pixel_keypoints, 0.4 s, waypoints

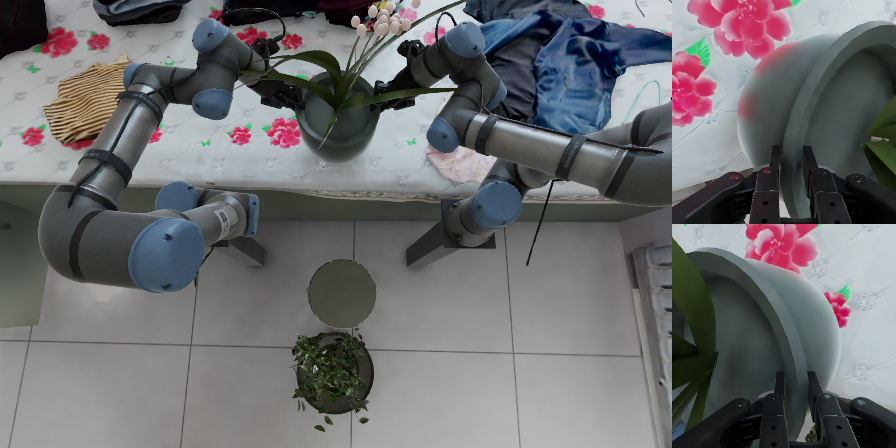R 115 -325 1007, -53 20 82, 85 14 51, 20. L -105 -329 1006, 53 21 82, 85 -13 -52, 20. Camera 1126, 1 -24 -97

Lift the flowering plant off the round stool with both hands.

R569294498537324502542327493 L434291501466323505461326495
